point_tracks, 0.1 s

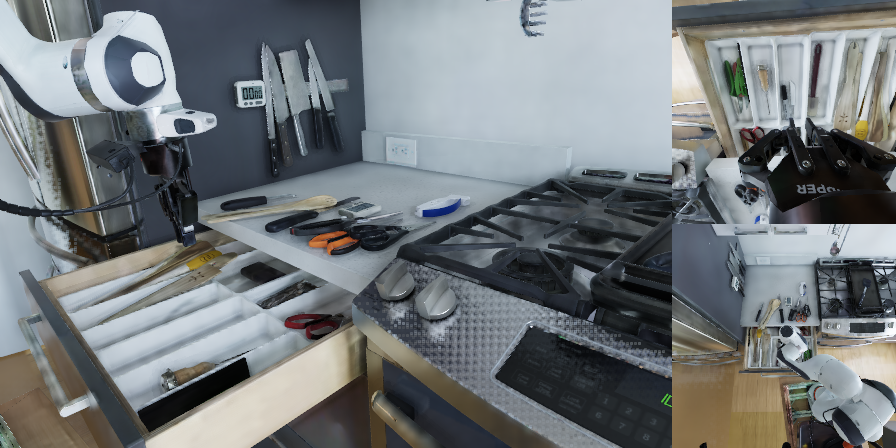R -256 21 782, 12 93 33, -61 -19 77, 25. Camera 321, -7 -94 -33
0: (168.3, 167.6, 0.742)
1: (190.5, 239.3, 0.764)
2: (181.0, 233.6, 0.799)

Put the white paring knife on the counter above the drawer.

0: (162.9, 185.1, 0.744)
1: (187.0, 255.2, 0.771)
2: (176.1, 248.7, 0.805)
